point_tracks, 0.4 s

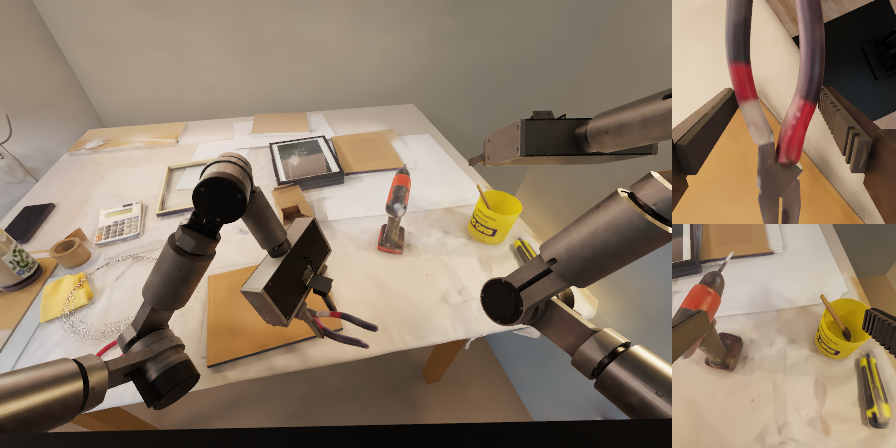R 289 -109 506, -1 -5 100, 100 -2 1, 92. L -20 173 529, 37 78 51, -39 63 -67, 48. Base. Head 0 45. Camera 573, -1 -72 -69
0: (554.7, 146.6, 0.386)
1: (470.2, 161.7, 0.505)
2: (534.3, 160.8, 0.506)
10: (296.0, 273.8, 0.468)
11: (317.1, 335.8, 0.506)
12: (332.6, 304.0, 0.552)
base: (0.000, 0.000, 0.000)
head: (0.000, 0.786)

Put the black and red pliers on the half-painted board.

0: (554.8, 146.6, 0.386)
1: (470.2, 161.7, 0.505)
2: (534.4, 160.8, 0.506)
10: (296.1, 273.8, 0.468)
11: (322.3, 325.3, 0.521)
12: (328.2, 313.3, 0.538)
base: (-0.012, 0.016, 0.036)
head: (0.000, 0.784)
